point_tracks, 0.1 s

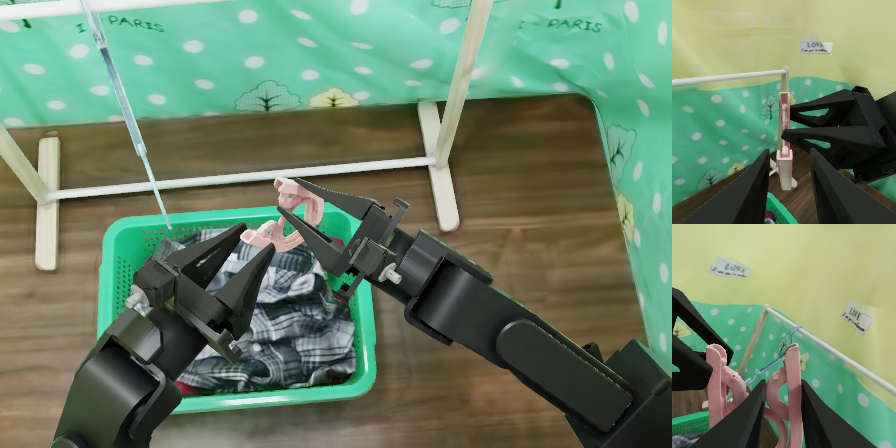R -35 -22 769, -84 -54 6, 53 -84 -8, 27. L -77 19 751, 62 -73 29, 78 54 -32, 31. Camera 1156, 0 -39 -92
0: (408.1, 270.4, 0.761)
1: (284.1, 221.5, 0.771)
2: (311.0, 178.4, 0.767)
10: (160.0, 348.6, 0.717)
11: (272.4, 261.0, 0.743)
12: (229.7, 229.9, 0.759)

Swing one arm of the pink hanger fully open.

0: (408.0, 270.5, 0.761)
1: (291.8, 209.2, 0.770)
2: (303.2, 190.8, 0.768)
10: (158.8, 344.1, 0.718)
11: (268.4, 254.8, 0.745)
12: (230.7, 227.5, 0.759)
